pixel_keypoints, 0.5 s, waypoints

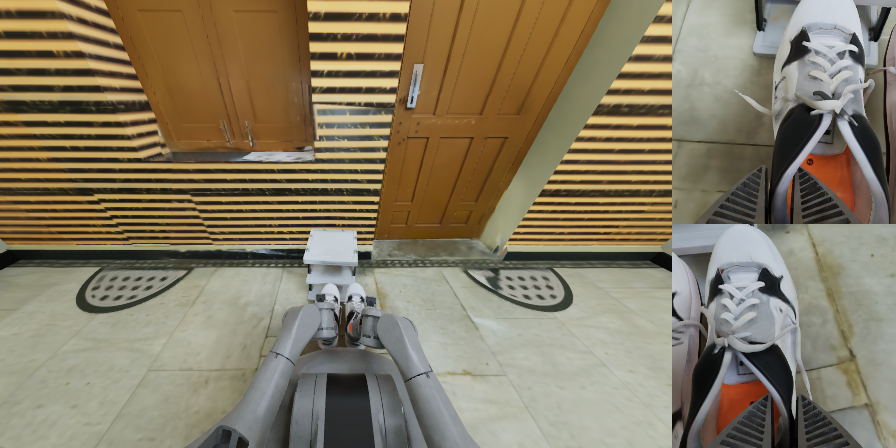R 114 419 779, 6 48 87, 98 12 -13, 19. L -66 425 793, -9 52 85, 99 0 10, 21. Base. Camera 985, 0 -84 -55

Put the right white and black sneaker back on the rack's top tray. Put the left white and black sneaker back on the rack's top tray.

R537633376529621409535623412 L483627366485619403480618405 B500500500
